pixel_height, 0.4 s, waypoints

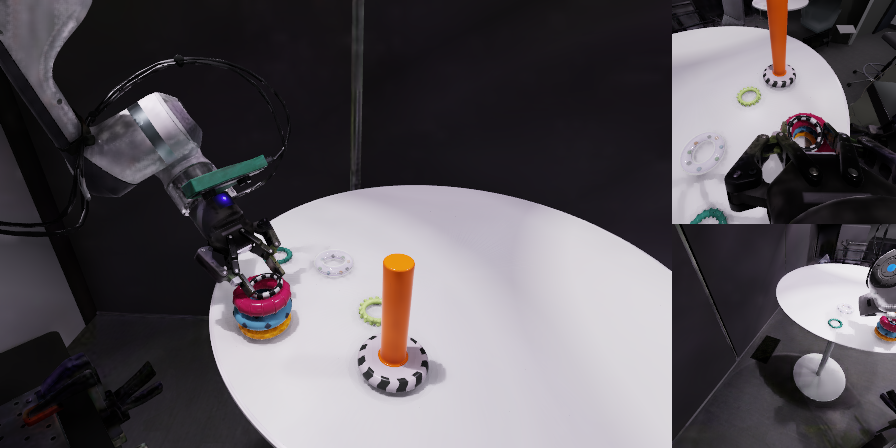R -123 394 523, 59 64 -49, -64 0 -77, 60. Camera 481, -1 48 88, 100 2 0

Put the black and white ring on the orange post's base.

R283259146499500501459
